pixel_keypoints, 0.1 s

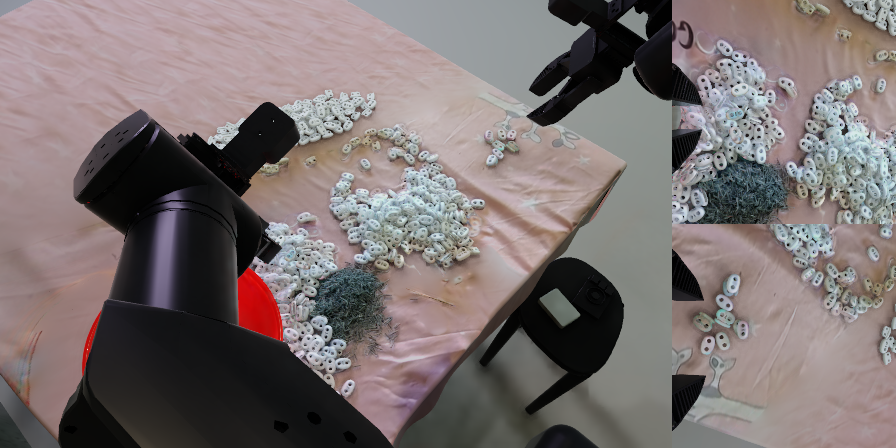R 330 -196 856, -41 36 84, 26 -83 48, 58. L -97 27 694, 22 28 93, 72 60 -35, 19. Camera 722, -1 -53 -85

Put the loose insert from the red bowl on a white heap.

R749287518685367522696323517 L413485546454531542437511538
